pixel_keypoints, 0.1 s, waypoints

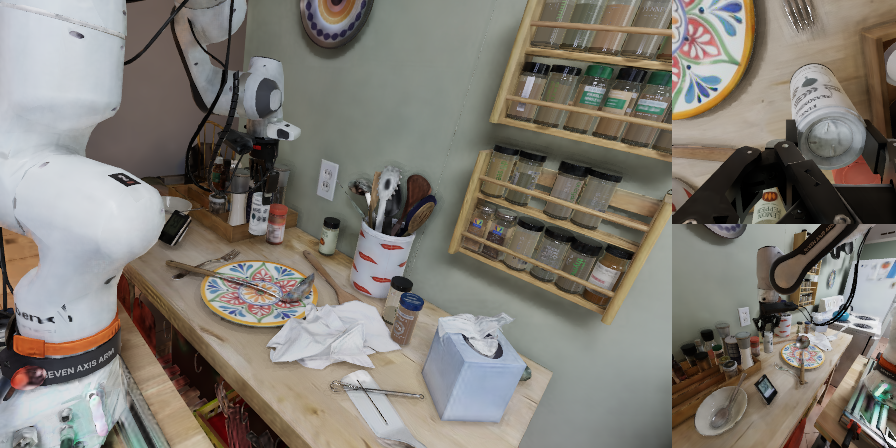R -197 -70 1023, -11 90 42, -54 -41 74, 48. Camera 523, 18 -91 -38

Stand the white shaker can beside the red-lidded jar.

R427421515428487531424480502
